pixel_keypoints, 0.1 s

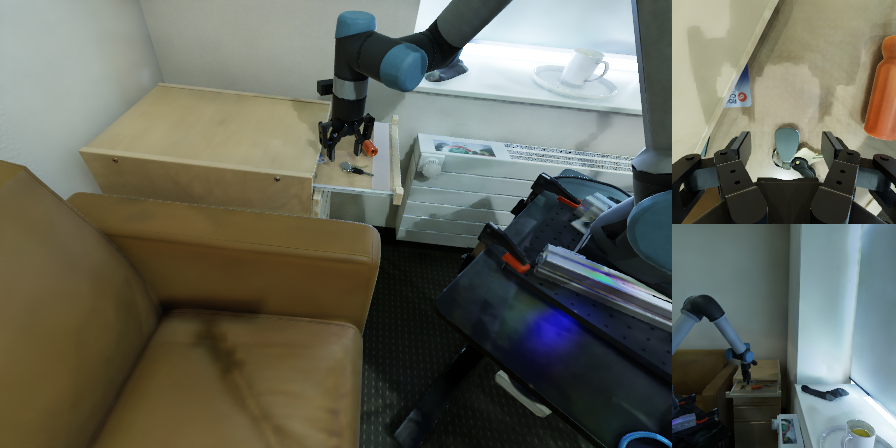R 21 -179 824, -6 70 71, 91 -26 33, 62. Camera 469, 6 -69 -72

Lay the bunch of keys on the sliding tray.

R525291422500373425539361437
